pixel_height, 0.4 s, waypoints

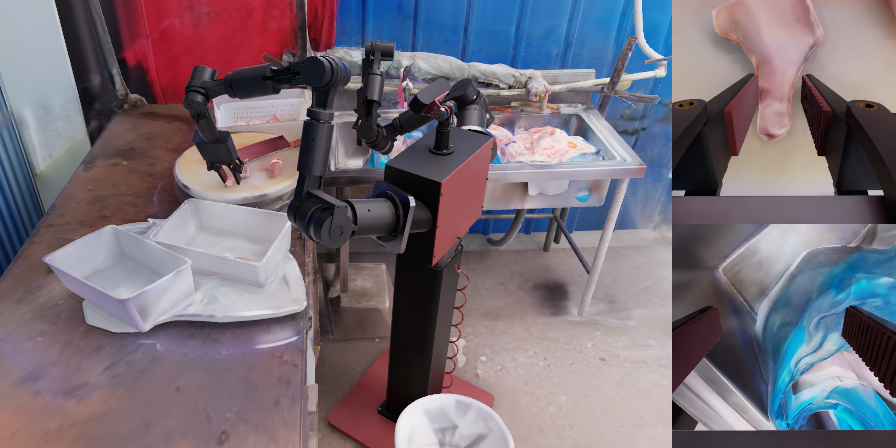R 118 1032 2078, 1 100 -2, 56 1 83, 86. L -308 874 1514, 8 87 49, 98 0 -18, 33. Camera 1002, 0 56 83, 100 0 0

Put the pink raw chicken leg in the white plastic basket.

L231171148500500500467
